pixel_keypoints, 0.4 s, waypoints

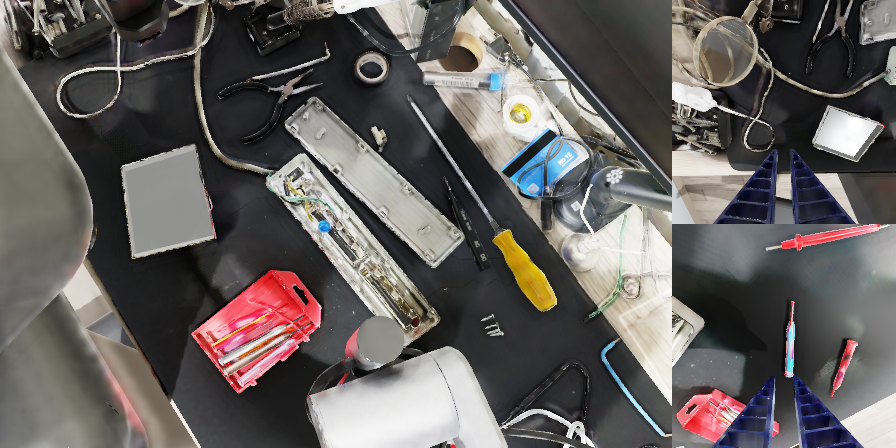R 22 210 871, -2 25 97, -11 96 -25, 20. L -217 -208 878, 0 25 97, 57 79 -21, 15. Camera 951, 0 -25 -97

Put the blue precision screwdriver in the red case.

R537799500532770500526832499 L273135500311233501296202500
